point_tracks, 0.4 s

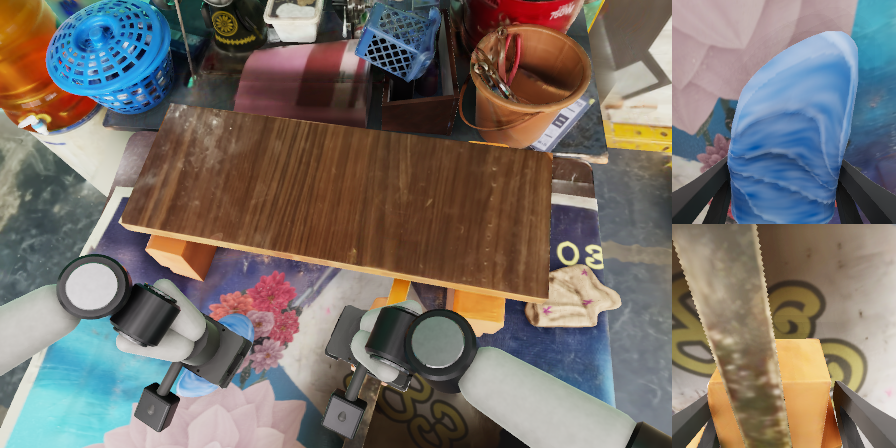R 54 183 661, 8 40 91, -90 -36 24, 66. L -167 186 682, 8 40 91, -87 -41 26, 61. Camera 727, -8 -40 -91
0: (373.7, 339.6, 0.551)
1: (403.6, 368.0, 0.650)
2: (346.7, 341.8, 0.671)
10: (189.5, 338.2, 0.573)
11: (197.9, 339.8, 0.693)
12: (243.0, 366.8, 0.672)

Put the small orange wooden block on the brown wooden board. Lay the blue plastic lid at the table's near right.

0: (372.6, 337.3, 0.544)
1: (389.9, 360.1, 0.647)
2: (359.2, 345.7, 0.659)
10: (187.2, 336.9, 0.567)
11: (206.8, 345.0, 0.681)
12: (229.5, 358.5, 0.671)
